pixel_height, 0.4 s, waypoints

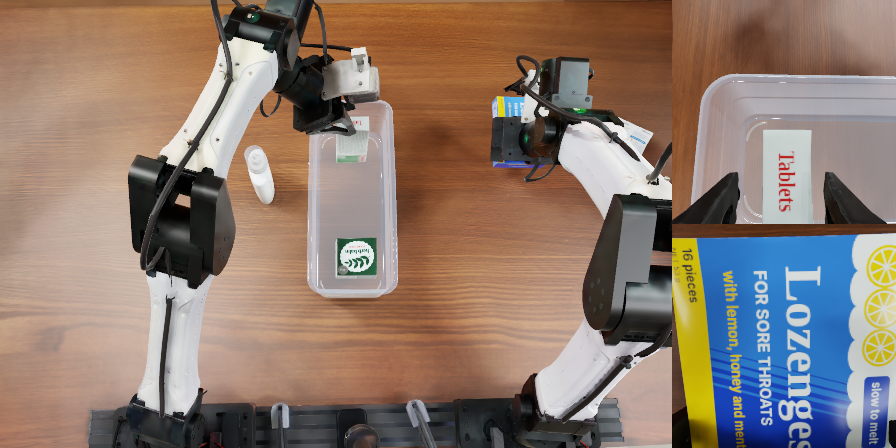R 302 854 412, 2 92 39, 100 0 -4, 76. L 17 780 419, 60 80 -3, 0 -4 -100, 41. Camera 911, 0 95 30, 100 0 0

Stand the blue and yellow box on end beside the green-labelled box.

R500158093528496502497 L352119174494497500506
